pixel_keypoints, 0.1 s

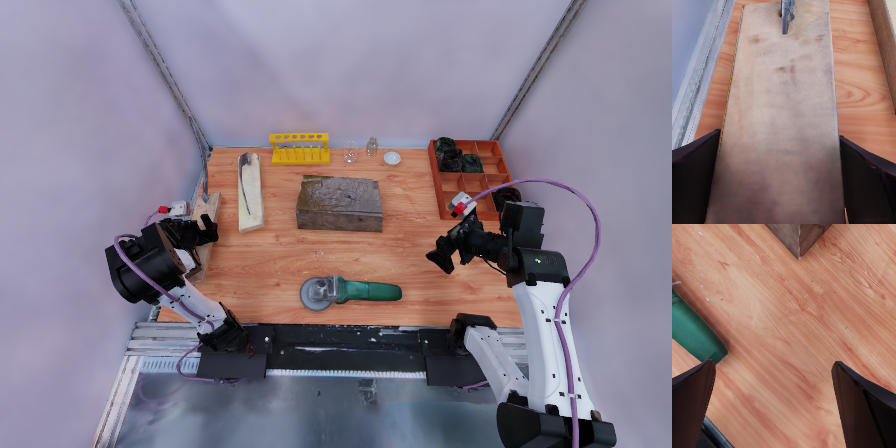R 262 48 706, -57 -21 80, 71 -61 35, 87. L -450 7 943, -9 -62 78, 99 -12 1, 81. Camera 857, -2 -51 -86

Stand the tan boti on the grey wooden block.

R652550500590551498617508502 L349527467369484462350486459
